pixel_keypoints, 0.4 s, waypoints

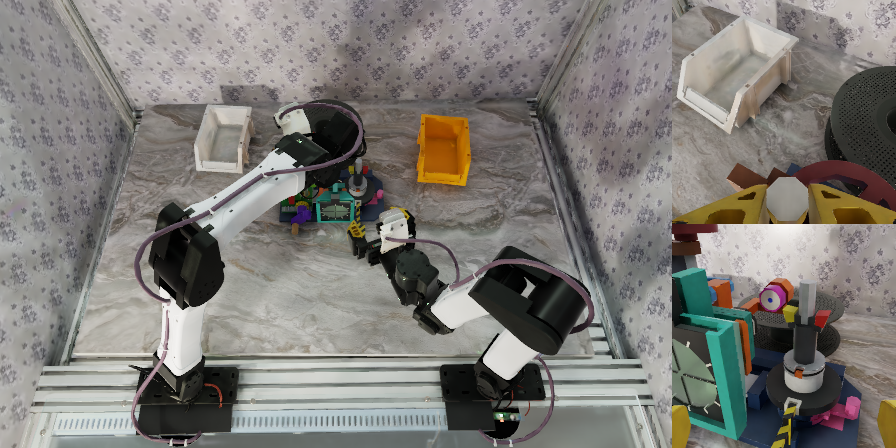R 80 -9 929, -36 -77 53, 93 -33 15, 79. L -100 -161 924, -43 -38 82, 86 -45 25, 14. Camera 947, -1 -49 -87

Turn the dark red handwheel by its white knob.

R563564500515506499561481500 L488398511474373512462380515
